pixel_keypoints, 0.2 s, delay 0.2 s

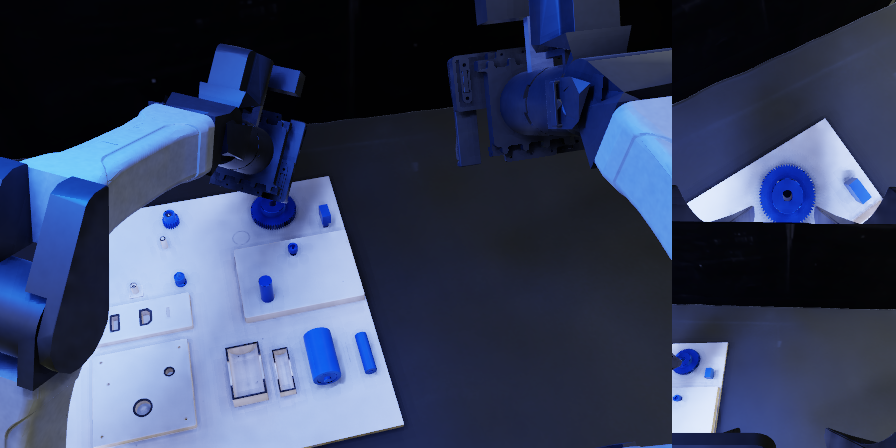R 167 -79 698, -15 -14 98, 98 -15 13, 74. L -94 -42 877, 20 2 98, 95 25 -20, 51. Camera 725, 0 -62 -78

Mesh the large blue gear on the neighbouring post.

R712395500616397500701379500 L401445503459468502406446503
